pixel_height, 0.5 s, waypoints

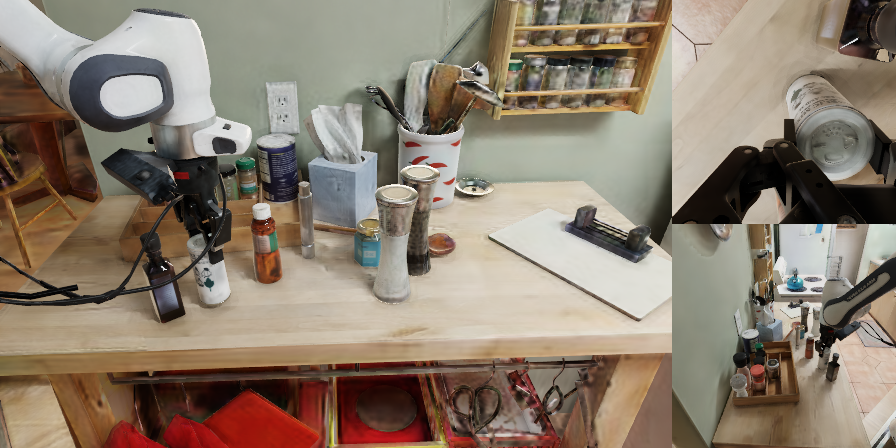R -216 393 602, -2 100 0, -71 -1 71, 51. Camera 494, -1 50 86, 100 3 0

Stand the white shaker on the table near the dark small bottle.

R206255093500498497528
